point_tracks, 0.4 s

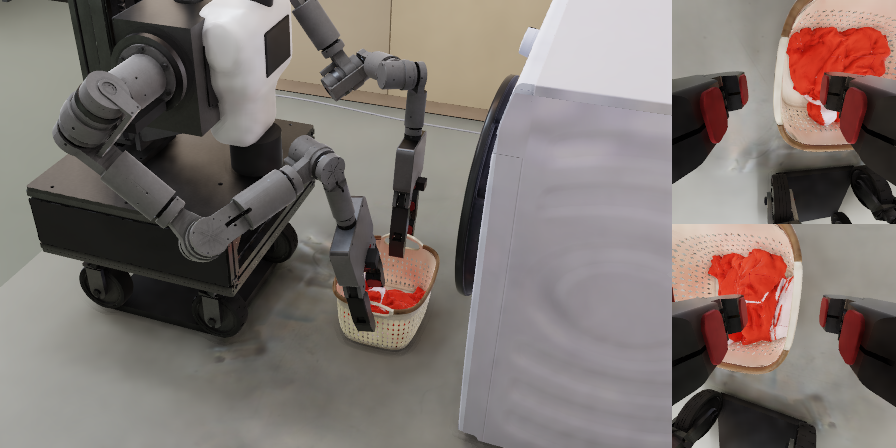R 84 188 1887, 21 67 72, -22 75 -63, 106. L 174 46 2094, -6 91 42, -32 38 -87, 106. Camera 1372, 0 -83 -56
0: (361.8, 271.4, 1.801)
1: (376.2, 281.9, 1.927)
2: (366.2, 324.7, 1.848)
10: (406.3, 199.6, 2.044)
11: (395.9, 251.2, 2.039)
12: (407.8, 232.1, 2.149)

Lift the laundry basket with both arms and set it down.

0: (362.0, 272.4, 1.802)
1: (376.9, 283.0, 1.927)
2: (366.3, 325.7, 1.848)
10: (406.2, 200.5, 2.045)
11: (395.9, 252.0, 2.041)
12: (407.7, 233.0, 2.150)
